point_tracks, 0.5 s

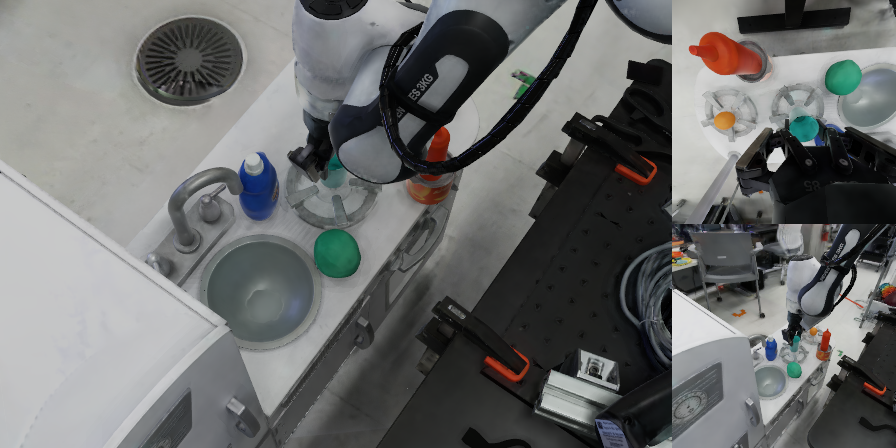R -4 -88 1119, -1 39 92, -63 72 -31, 49. Camera 1077, 0 -40 -92
0: (333.7, 111.1, 1.008)
1: (349.2, 140.2, 1.129)
2: (316.7, 176.0, 1.108)

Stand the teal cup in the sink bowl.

0: (296.3, 156.0, 0.957)
1: (308.4, 193.8, 1.071)
2: (292.4, 208.9, 1.062)
